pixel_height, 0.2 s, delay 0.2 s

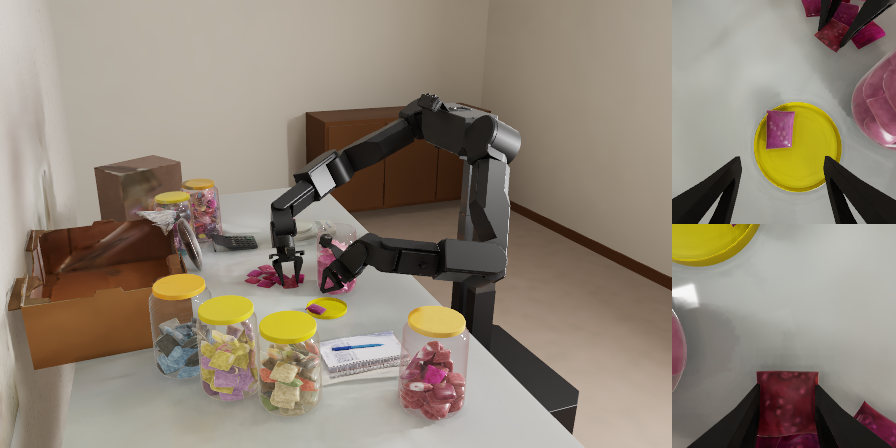R -138 789 1652, 13 91 -41, -97 3 -24, 39. L -15 716 1486, -54 78 32, 51 0 86, 63. Camera 809, 0 34 94, 100 0 0

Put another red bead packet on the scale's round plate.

R288251086495546503490 L330285093500500500501
